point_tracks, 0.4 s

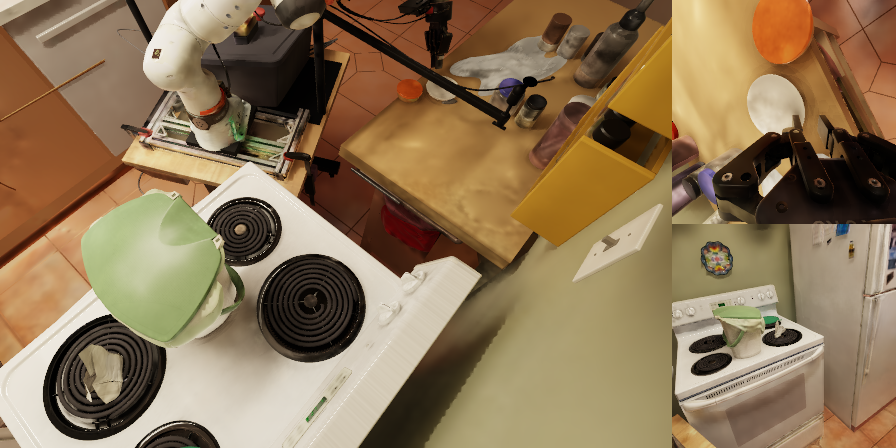R 309 -494 1118, 10 83 54, -22 -52 83, 26. Camera 826, 1 -45 -89
0: (438.5, 19.0, 1.053)
1: (439.7, 64.6, 1.099)
2: (433.1, 62.4, 1.137)

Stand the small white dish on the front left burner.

0: (438.5, 19.4, 1.054)
1: (440.2, 64.9, 1.102)
2: (433.5, 62.5, 1.139)
